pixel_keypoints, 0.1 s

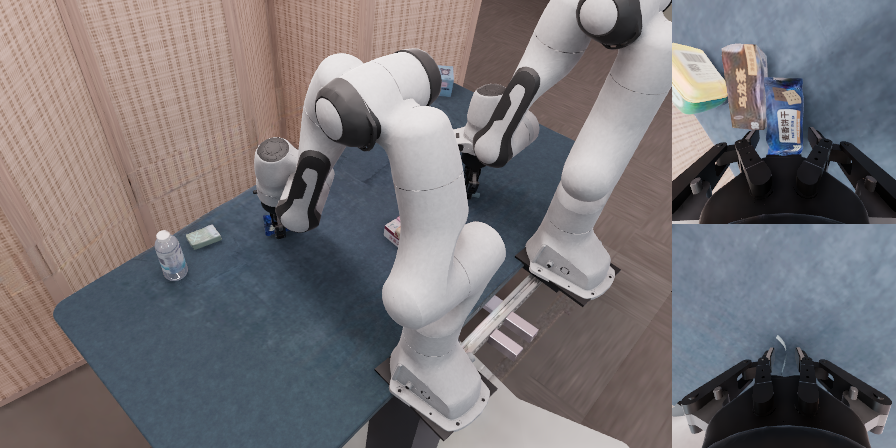R 377 -99 1538, 0 69 72, 10 -72 69, 33. L -159 -4 1444, -7 48 88, 22 86 -45, 74. Camera 1078, 1 -68 -73

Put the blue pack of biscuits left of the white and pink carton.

R638400500631460498630438502 L440463499445522498437473501
